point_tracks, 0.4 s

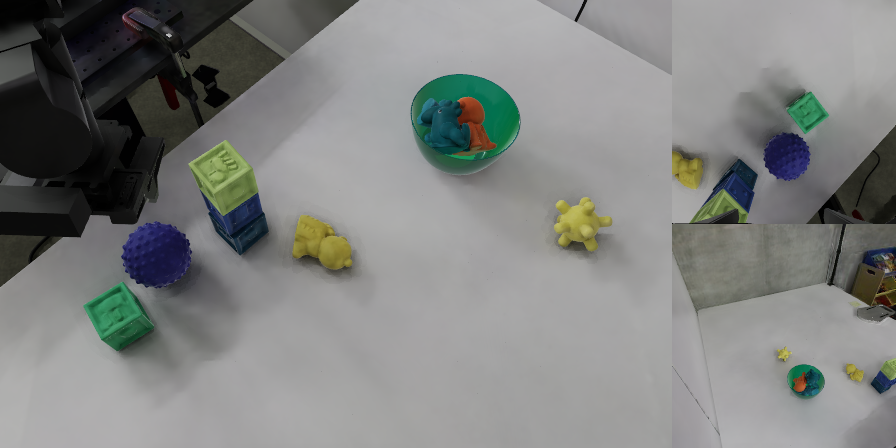R -223 -34 564, -1 66 75, -100 -3 2, 74. Camera 701, 0 -46 -89
0: (75.1, 90.1, 0.474)
1: (161.6, 191.5, 0.564)
2: (69.5, 188.4, 0.565)

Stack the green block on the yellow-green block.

0: (64.1, 203.1, 0.509)
1: (116.0, 300.6, 0.589)
2: (61.6, 247.5, 0.617)
